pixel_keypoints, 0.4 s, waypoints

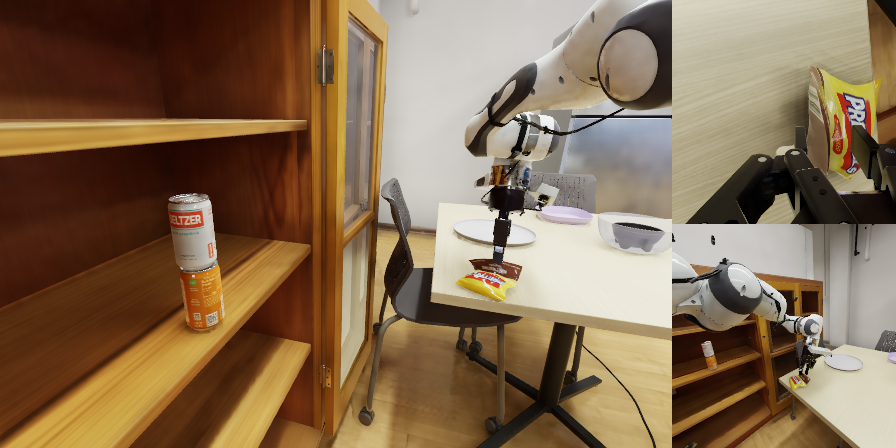R 391 82 790, -14 99 -1, -48 -7 -88, 38. Camera 385, 0 -95 -30

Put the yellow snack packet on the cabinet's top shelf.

R667489500659560506658562498
